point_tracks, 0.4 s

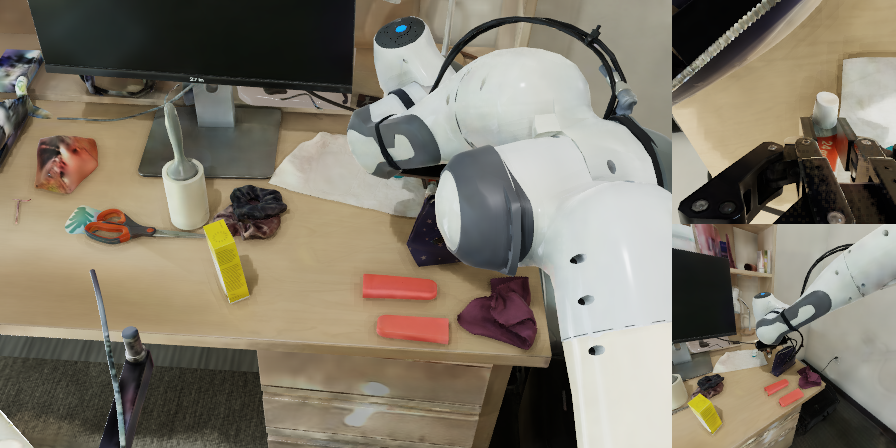R 163 -72 1297, 24 53 81, -93 -12 35, 21. Camera 936, 0 -70 -71
0: (423.0, 136.6, 1.200)
1: (445.3, 182.6, 1.290)
2: (421.7, 180.1, 1.304)

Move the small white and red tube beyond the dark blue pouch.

0: (451.3, 133.7, 1.220)
1: (465.7, 180.1, 1.312)
2: (454.3, 178.4, 1.319)
